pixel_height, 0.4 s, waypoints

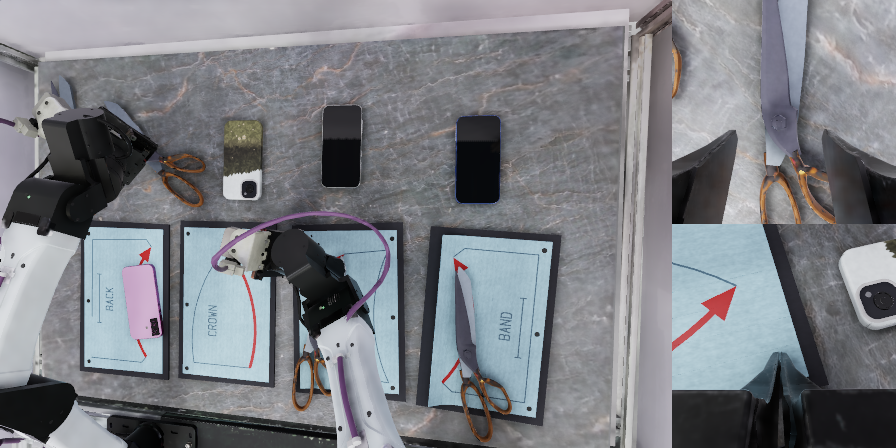R -263 656 -50, -88 40 25, 28 1 96, 0. L -496 618 111, -49 73 48, 70 1 71, 62. Camera 681, -19 98 -3, 98 19 0

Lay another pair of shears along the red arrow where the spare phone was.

R263241020499501498500 L151158016499501501499
